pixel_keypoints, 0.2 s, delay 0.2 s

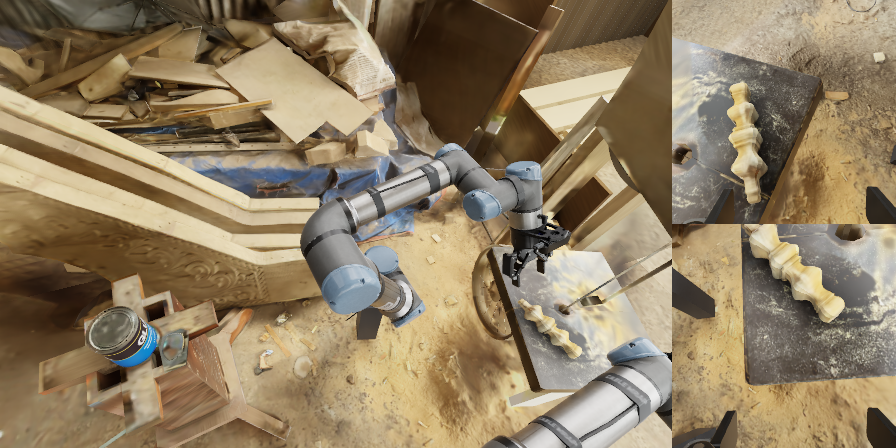R 656 389 808, -14 27 95, 99 13 11, 88. L 523 150 925, 25 89 37, -90 36 -26, 88. Camera 1698, 0 -58 -82

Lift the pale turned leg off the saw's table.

R805708650740706610763680641 L689525500676595500706571500
